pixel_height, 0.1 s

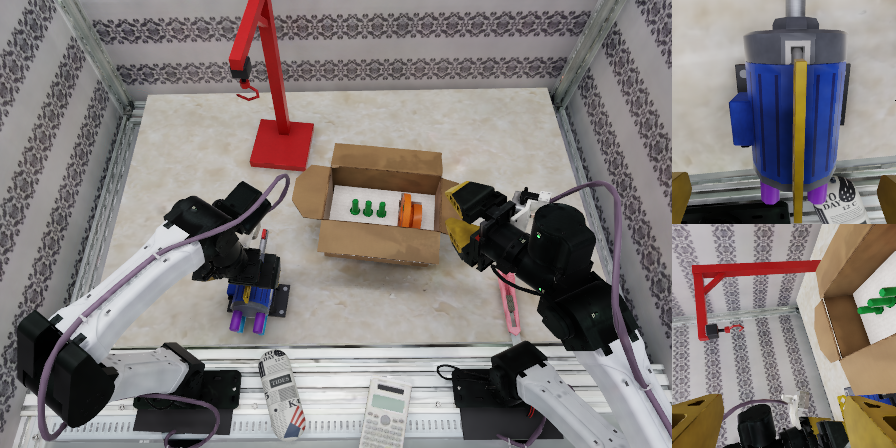R 169 633 380, -59 29 75, 16 96 -24, 60. L -190 810 344, 1 99 10, 99 0 -12, 92. Camera 956, -2 87 49, 100 2 0

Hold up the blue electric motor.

R452210323500500500501 L244280122502499498501
